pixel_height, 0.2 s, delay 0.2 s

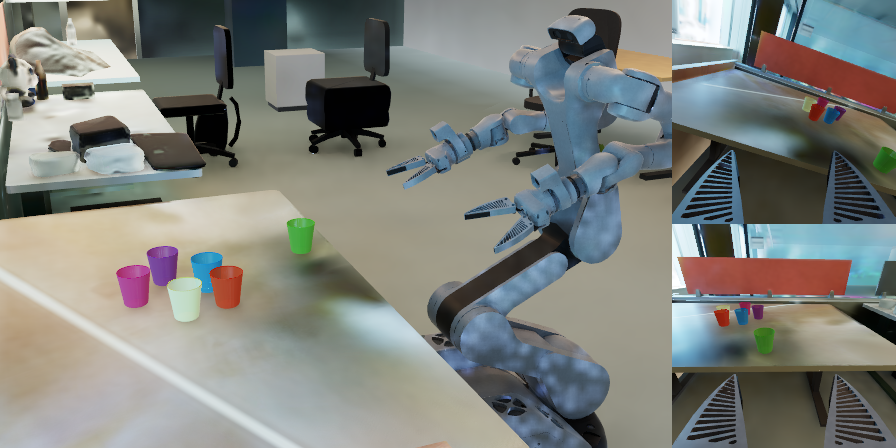R 184 651 2178, -88 38 -27, -30 -2 95, 119. L 343 630 1675, -89 35 -29, -40 -30 87, 119. Base. Camera 813, 0 34 94, 100 0 0

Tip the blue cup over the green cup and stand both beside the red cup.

R398178162500500500499 L482232183 B519494500
